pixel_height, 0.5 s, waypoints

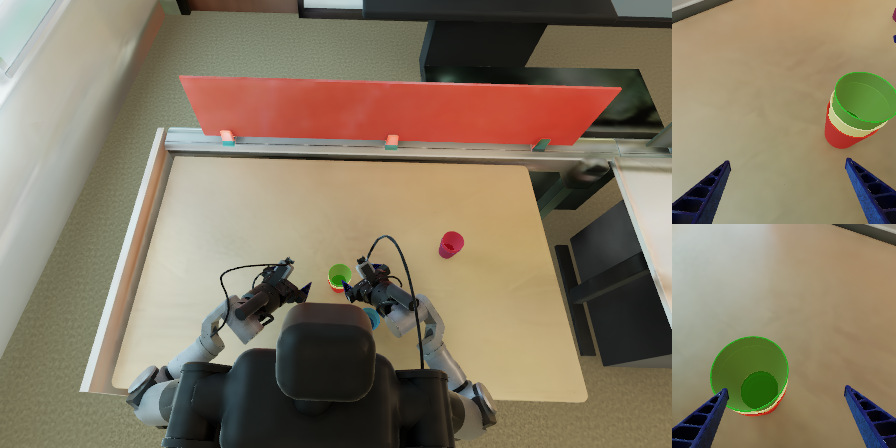R 75 1205 417, -50 58 64, 79 0 62, 94. L -108 1193 406, 49 57 65, 80 0 -60, 94. Camera 1357, 1 90 44, 100 -1 0

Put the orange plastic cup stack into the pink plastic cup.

R345277150500493500501 L288275165500491501501
